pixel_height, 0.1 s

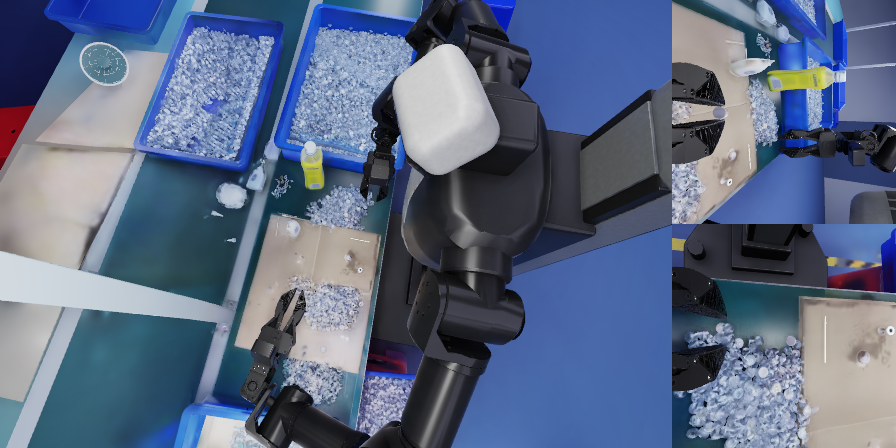R 113 1013 412, -8 93 -35, -98 -1 20, 28. L -103 926 103, 33 30 90, 94 0 -35, 13. Camera 1047, 0 95 30, 100 0 0

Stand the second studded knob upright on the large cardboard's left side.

R373197033501499499499 L298293121500500500487
